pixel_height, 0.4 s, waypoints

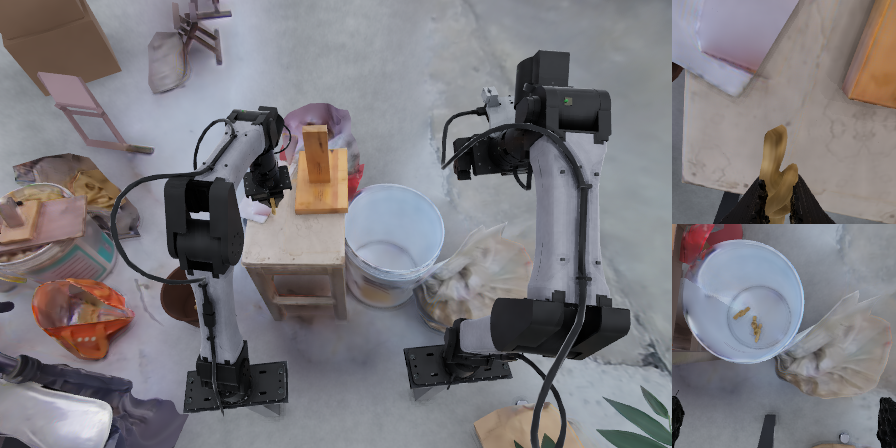R 253 522 444, -4 89 45, 100 -1 9, 94. L -169 735 517, -1 100 -1, 97 1 23, 12. Camera 834, -2 85 53, 100 2 0

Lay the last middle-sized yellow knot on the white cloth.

R483165312 L261191086500455500499
